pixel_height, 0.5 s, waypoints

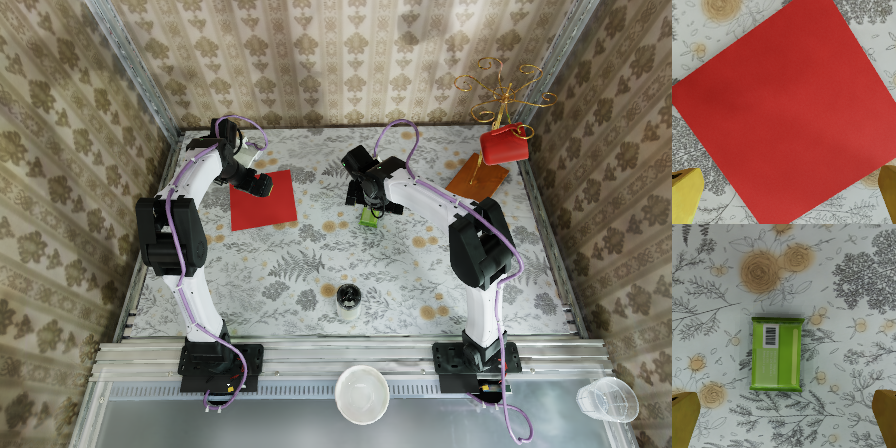R 86 831 547, 7 91 40, 98 1 -21, 93. L -263 831 612, 14 94 32, 92 -1 -39, 93. Camera 933, -2 87 50, 100 2 0

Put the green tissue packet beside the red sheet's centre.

R370204101491502500500 L251186099496502501500
